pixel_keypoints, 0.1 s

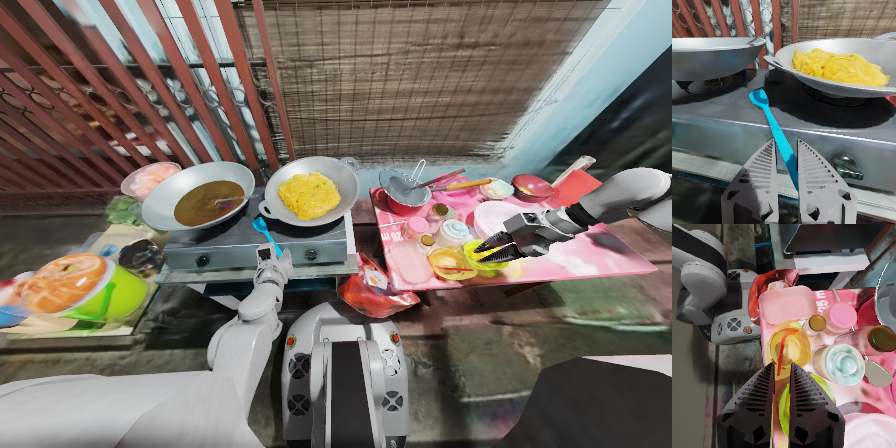R 485 106 629, -29 51 81, 9 -83 55, 28. L -208 105 698, -17 -24 96, 97 -19 13, 37. Base. Head 0 54. Camera 619, -1 -60 -80

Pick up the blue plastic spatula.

R682524500647559496641536505 L440564501450540499439544501 B500500500
